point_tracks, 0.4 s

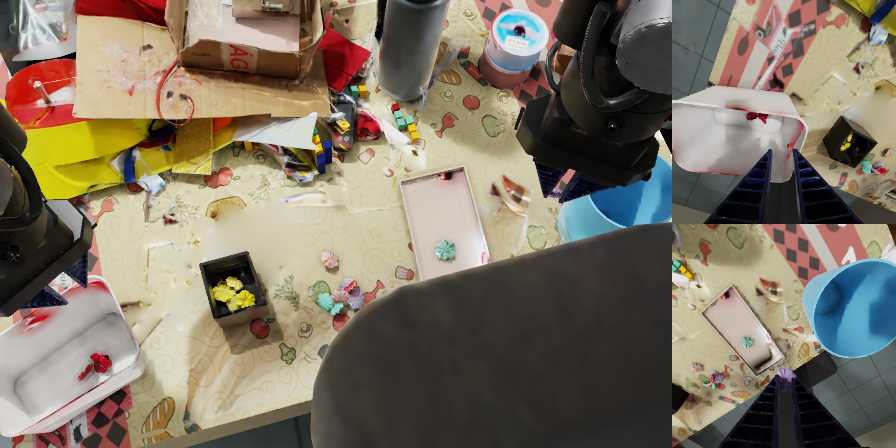R 225 -33 714, 0 36 93, 93 34 -13, 14. L -267 65 702, 0 36 93, 70 -67 26, 23. Camera 836, 0 -36 -93
0: (597.5, 134.9, 0.602)
1: (540.3, 185.7, 0.716)
2: (573.0, 196.9, 0.712)
10: (18.9, 250.4, 0.590)
11: (86.4, 274.3, 0.708)
12: (52.4, 304.0, 0.697)

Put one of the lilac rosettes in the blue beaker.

0: (682.7, 134.5, 0.636)
1: (621.2, 185.1, 0.749)
2: (639.7, 191.4, 0.747)
10: (18.8, 250.4, 0.590)
11: (86.2, 274.5, 0.708)
12: (52.7, 303.7, 0.697)
